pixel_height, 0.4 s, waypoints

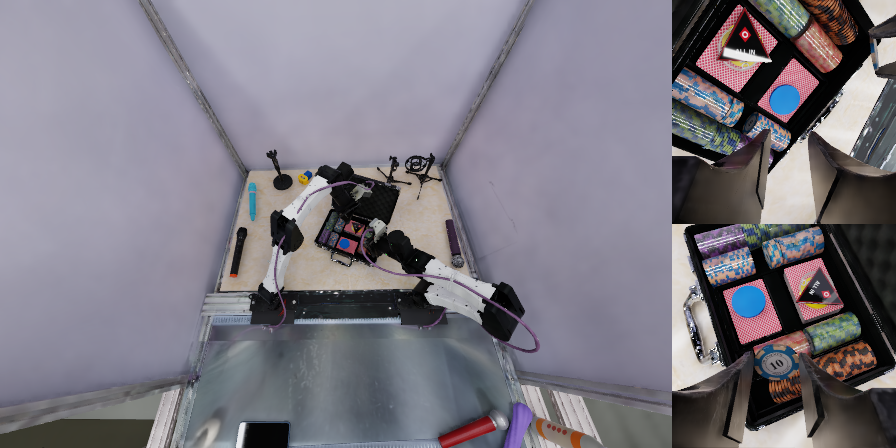R 102 849 386, -63 44 64, 70 -4 72, 38. L 13 813 481, 45 88 -16, 30 -32 -90, 34. Camera 978, -4 87 49, 100 4 0

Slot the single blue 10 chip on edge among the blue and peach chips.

R354235145519518519494 L344220187485477501493
